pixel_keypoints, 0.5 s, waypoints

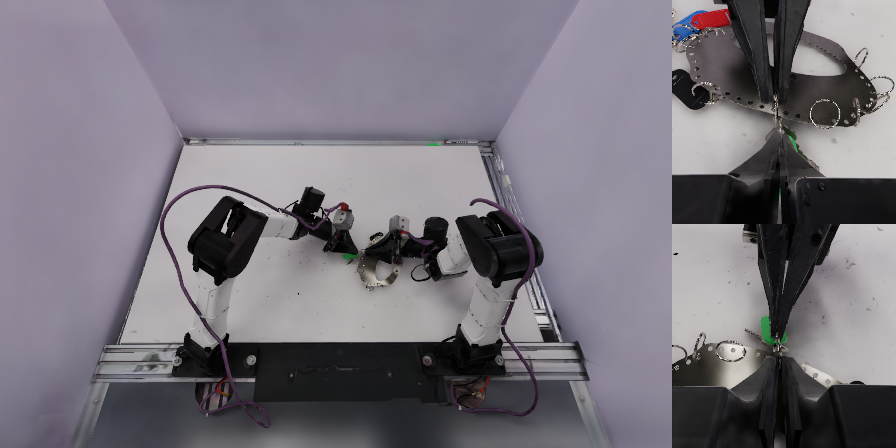R 98 78 901, -98 -5 19, 15 -84 53, 2. L 54 76 908, 92 38 10, -24 75 -61, 2. Camera 854, 0 -52 -86

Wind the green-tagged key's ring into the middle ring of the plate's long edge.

R576545500533543502534537497 L478516501515540505515535499
